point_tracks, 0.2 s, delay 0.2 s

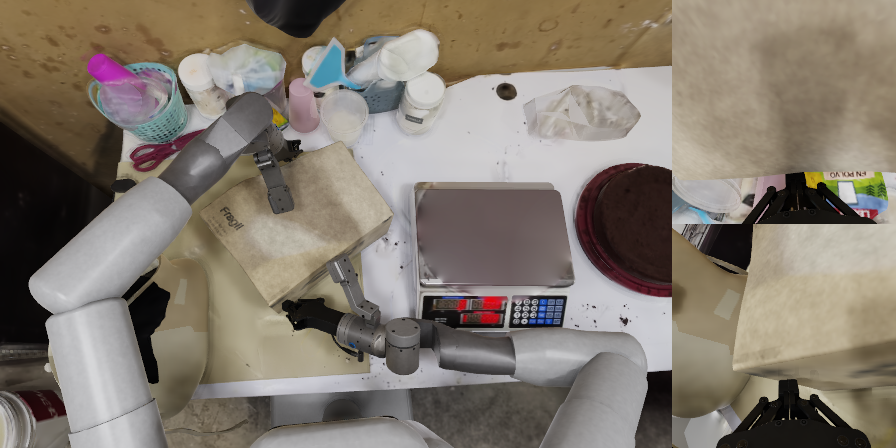R -100 164 852, -84 -17 52, 55 -32 77, 0. L -104 -144 920, 14 6 99, -97 22 12, 0. Camera 975, 0 -31 -95
0: (336.2, 322.8, 0.790)
1: (283.2, 307.5, 0.844)
2: (289.5, 302.9, 0.860)
10: (272.2, 144.2, 0.802)
11: (283.7, 158.9, 0.922)
12: (292.5, 156.7, 0.919)

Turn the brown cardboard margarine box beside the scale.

0: (321.3, 320.0, 0.786)
1: (271.1, 299.4, 0.843)
2: (278.2, 295.9, 0.859)
10: (283.8, 145.1, 0.804)
11: (295.6, 160.2, 0.924)
12: (304.4, 158.8, 0.921)
